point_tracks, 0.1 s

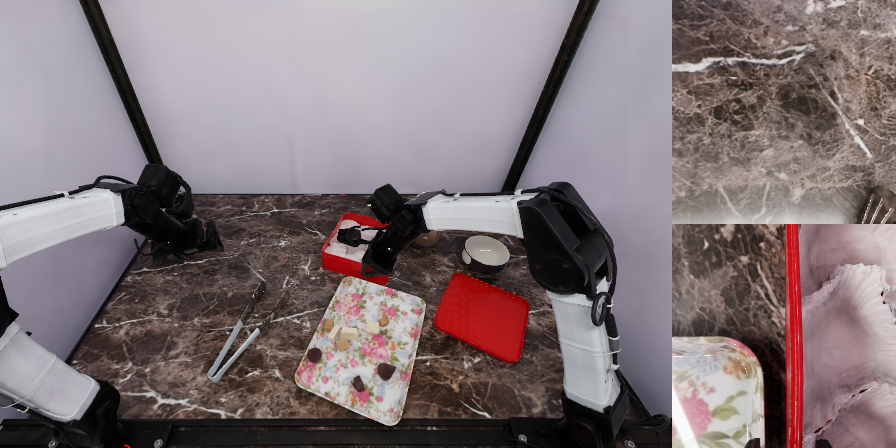R 78 112 802, -39 58 72, 38 -61 70, 25. L -313 67 741, 19 43 88, 96 -28 -6, 95. Camera 658, 0 -76 -65
0: (392.0, 243.0, 0.716)
1: (364.3, 275.3, 0.787)
2: (370.0, 262.5, 0.818)
10: (166.0, 231.5, 0.635)
11: (223.4, 246.1, 0.737)
12: (176.7, 259.8, 0.744)

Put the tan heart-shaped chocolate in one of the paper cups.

0: (391.7, 242.3, 0.717)
1: (364.1, 274.6, 0.787)
2: (370.0, 261.6, 0.819)
10: (166.0, 231.4, 0.635)
11: (223.4, 246.0, 0.737)
12: (176.8, 259.7, 0.744)
